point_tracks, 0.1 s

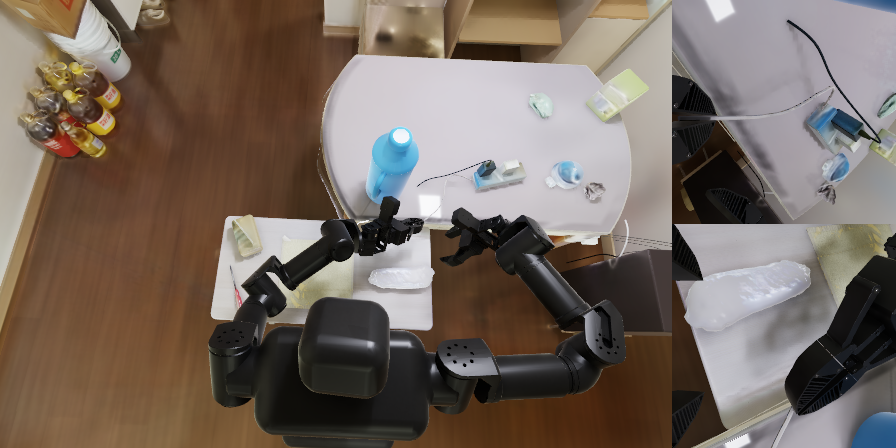R 350 81 1169, -49 28 82, 33 -81 48, 87. L 279 -1 1200, 80 -19 57, 59 48 -65, 3. Camera 1298, -1 -31 -95
0: (472.8, 239.7, 1.070)
1: (440.0, 263.0, 1.143)
2: (446.3, 235.3, 1.194)
10: (394.1, 231.2, 1.131)
11: (421.9, 225.5, 1.192)
12: (416.7, 222.1, 1.208)

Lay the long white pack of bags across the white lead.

0: (453.7, 254.9, 1.084)
1: (428.6, 280.2, 1.165)
2: (429.9, 248.1, 1.210)
10: (393.2, 231.0, 1.134)
11: (420.4, 225.1, 1.198)
12: (416.0, 222.3, 1.211)
